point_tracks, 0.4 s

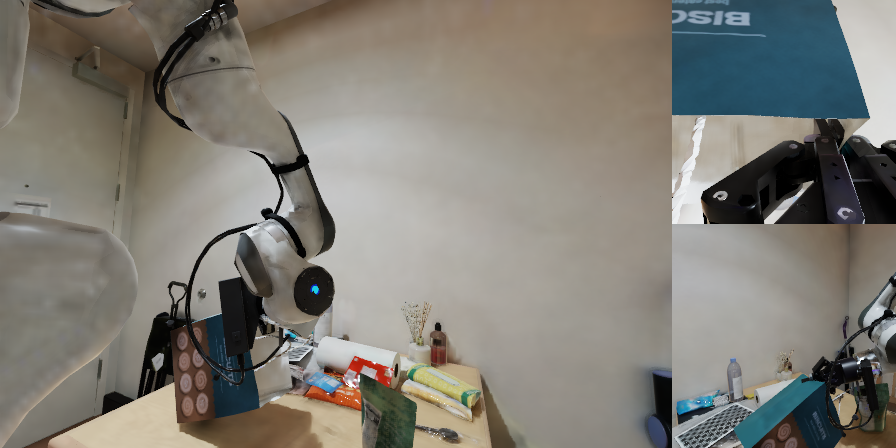R -199 205 672, -50 31 81, -22 -95 23, 5. Camera 450, 3 -100 8
0: (270.2, 303.0, 0.574)
1: (256.6, 311.7, 0.669)
2: (255.0, 301.4, 0.674)

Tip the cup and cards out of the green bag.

0: (268.0, 346.1, 0.556)
1: (256.9, 329.7, 0.663)
2: (258.8, 321.3, 0.665)
